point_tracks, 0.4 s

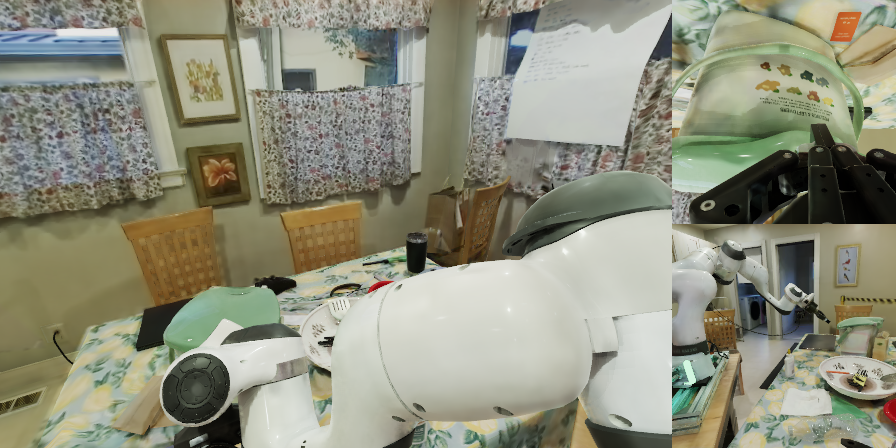R -245 305 657, -27 37 89, -91 20 -36, 0. Camera 711, -6 -93 -36
0: (210.5, 378.4, 0.550)
1: (219.7, 373.4, 0.660)
2: (209.4, 377.0, 0.653)

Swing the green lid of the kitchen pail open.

0: (209.1, 380.6, 0.605)
1: (218.3, 375.7, 0.716)
2: (208.7, 379.0, 0.709)
